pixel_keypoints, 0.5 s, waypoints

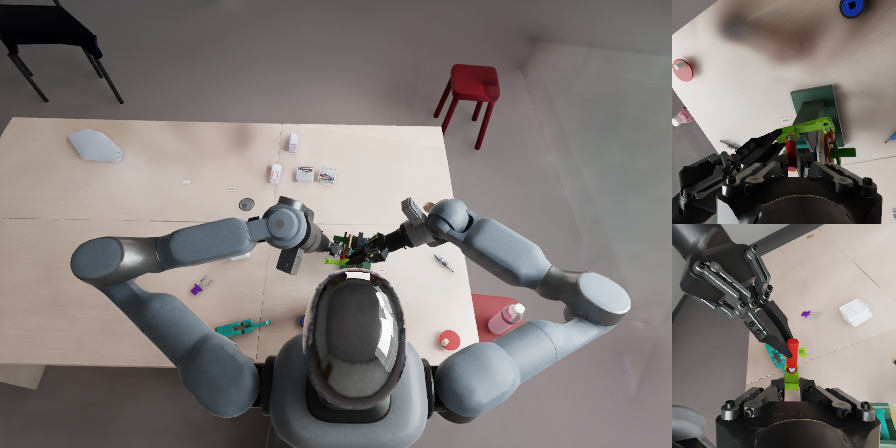R 36 103 1080, -83 40 38, 10 -56 82, 16. L 13 78 1060, 42 24 88, -84 -26 47, 11. Camera 1247, 1 -52 -85

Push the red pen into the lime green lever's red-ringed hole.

R550530500512558506513552494 L485533504502544501508547506
